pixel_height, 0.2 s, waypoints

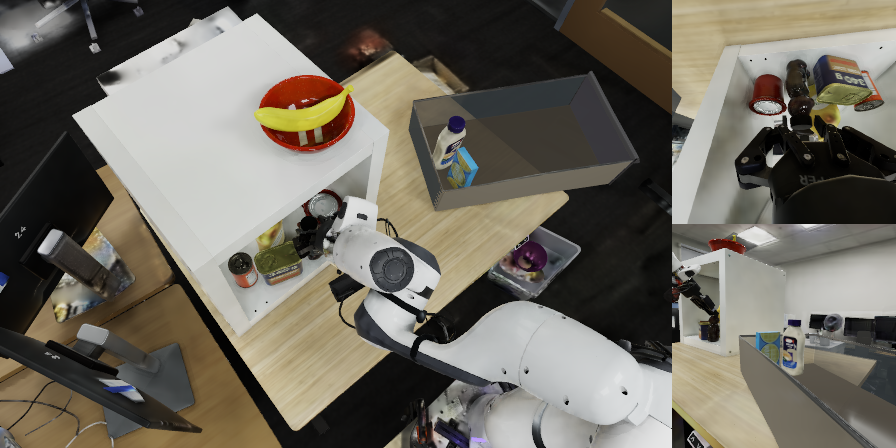R -48 907 455, -40 72 57, -82 0 -57, 52. Camera 1078, 1 89 45, 100 -1 0

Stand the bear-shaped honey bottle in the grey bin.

R310226174500500500459
